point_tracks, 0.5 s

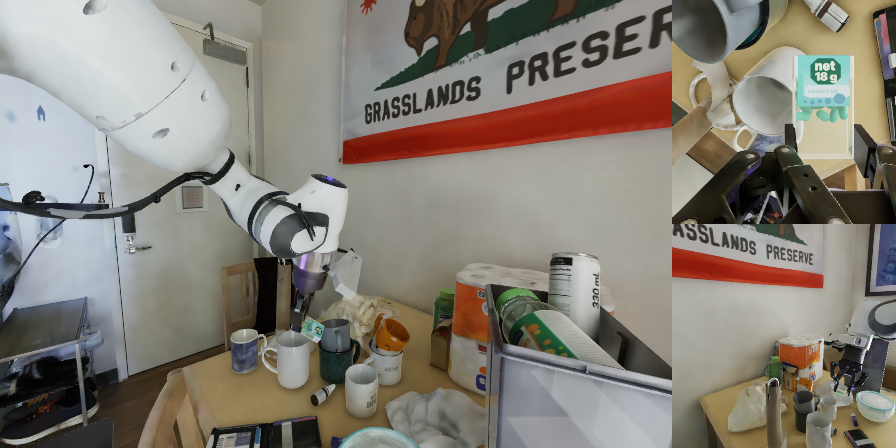R -83 224 630, -20 88 42, -19 38 -90, 42. Camera 517, 1 -99 -12
0: (308.7, 279.1, 0.580)
1: (304.4, 311.2, 0.658)
2: (296.0, 330.1, 0.602)

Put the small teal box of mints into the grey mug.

0: (331.7, 266.1, 0.658)
1: (321.6, 300.2, 0.719)
2: (317.0, 304.5, 0.700)
